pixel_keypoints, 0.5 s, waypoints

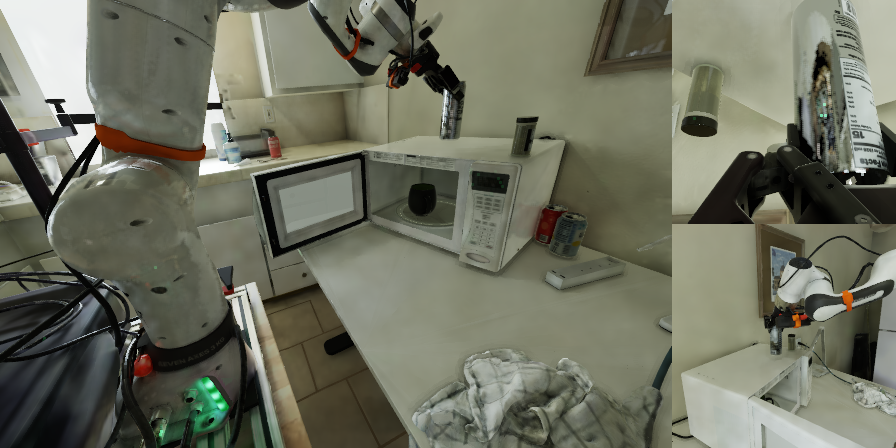R 340 -363 742, 75 59 29, -3 -42 91, 57. Camera 469, -9 -90 -42

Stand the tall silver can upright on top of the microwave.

R593285547624330552614329537
